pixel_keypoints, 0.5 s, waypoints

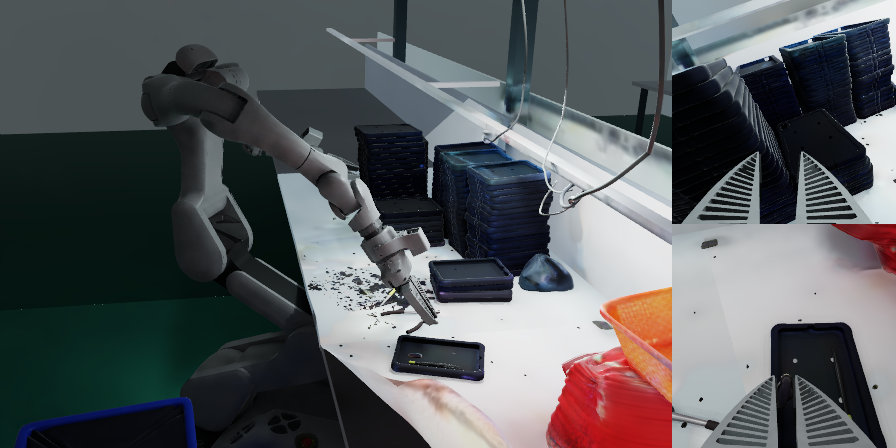R 220 216 1623, 55 82 15, -23 33 -92, 18. L 59 -169 2267, 92 29 25, 2 61 -79, 41. Camera 841, 0 -94 -34

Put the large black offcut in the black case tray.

R568606475598664475596673478 L484406500518432498518414502
